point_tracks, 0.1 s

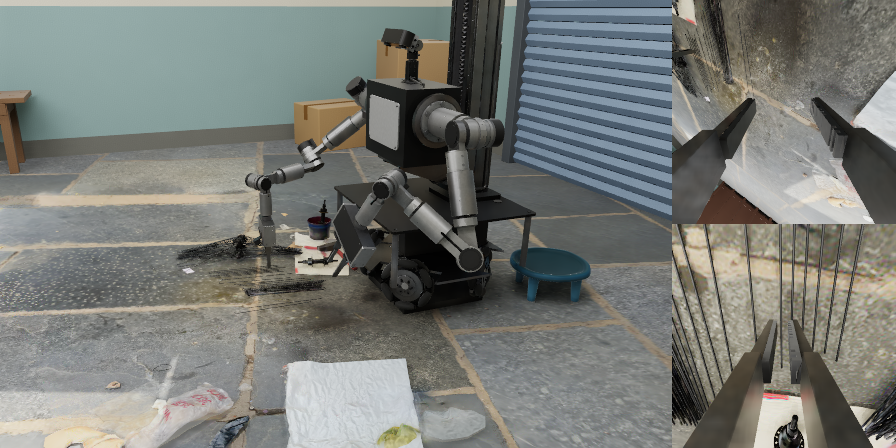R -253 149 2220, 1 95 30, -23 -29 93, 9. L -8 118 1666, -41 67 63, 31 74 -59, 46. Camera 937, 0 -94 -34
0: (267.2, 233.5, 2.184)
1: (269.2, 265.2, 2.206)
2: (268.2, 262.4, 2.233)
10: (351.0, 238.3, 1.591)
11: (336.7, 275.4, 1.646)
12: (329.5, 256.9, 1.686)

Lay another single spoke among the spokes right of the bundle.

0: (270.5, 231.2, 2.147)
1: (272.3, 263.4, 2.169)
2: (271.3, 260.7, 2.196)
10: (351.4, 238.2, 1.593)
11: (337.1, 275.3, 1.648)
12: (329.9, 256.6, 1.688)
